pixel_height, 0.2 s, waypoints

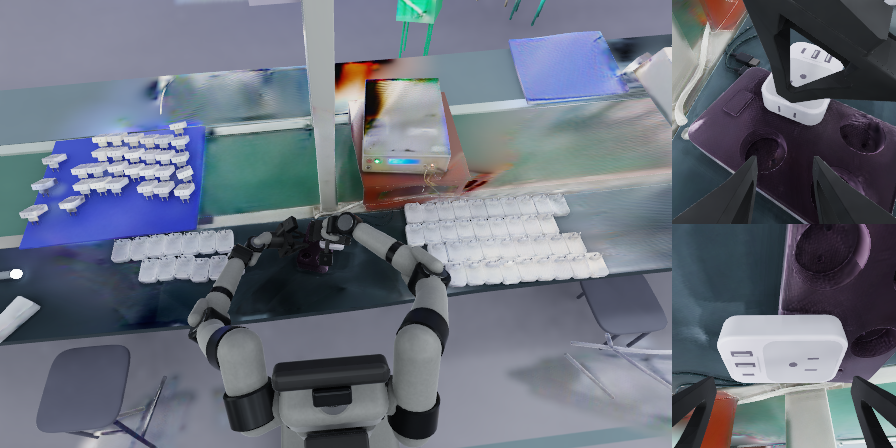R -38 1166 693, 5 93 35, -99 -1 15, 90. L -134 1186 689, 82 50 26, 30 1 -96, 37. Camera 1255, -2 84 54, 100 2 0

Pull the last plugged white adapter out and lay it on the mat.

R332237087500500500499 L304241069500501501463
